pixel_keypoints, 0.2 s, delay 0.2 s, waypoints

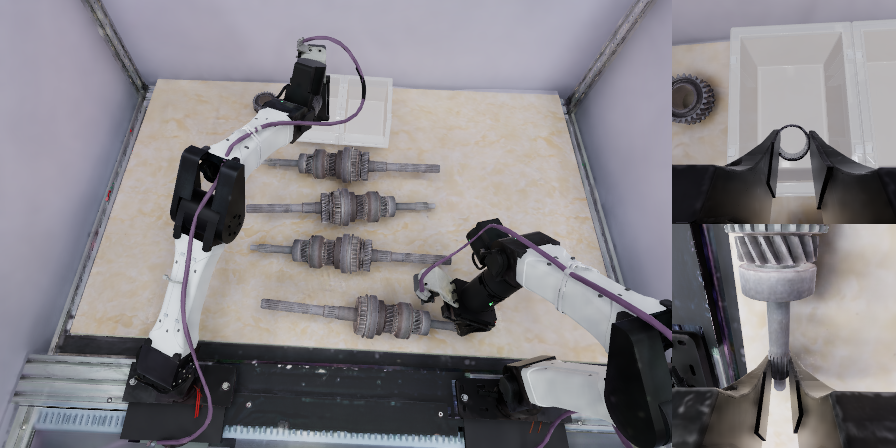R 243 201 814, -42 60 68, 6 -73 68, 17. L -51 -285 1002, 10 -50 86, 99 7 -7, 30. Camera 840, 0 -46 -89

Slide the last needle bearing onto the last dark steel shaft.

R663608498623659505621646491 L461336441481304436464304437
